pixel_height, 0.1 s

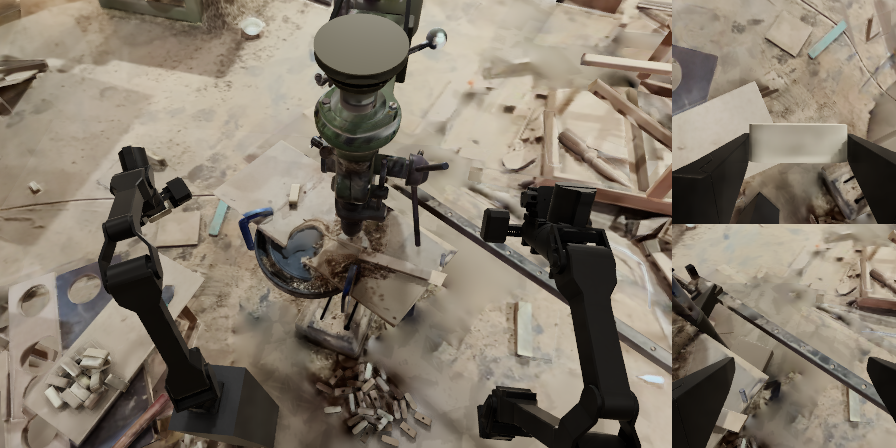R 376 704 430, 6 67 74, 100 0 -8, 86. L -456 915 571, -23 93 30, 80 0 61, 59. Camera 979, 1 86 51, 100 -1 0

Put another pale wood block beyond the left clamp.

R520218276500500500500 L157210069500501500459
